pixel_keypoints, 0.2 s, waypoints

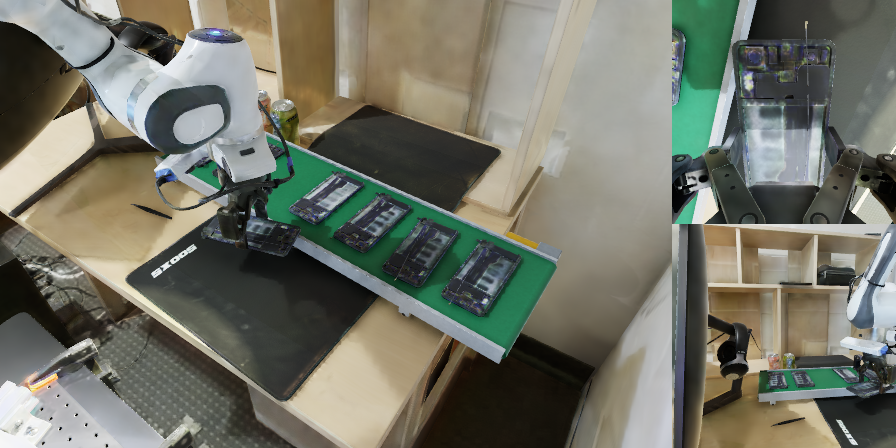R -149 13 820, 1 74 67, -32 64 -70, 76. Camera 646, -1 -74 -67

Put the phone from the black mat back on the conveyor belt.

R423390580431456555431483590
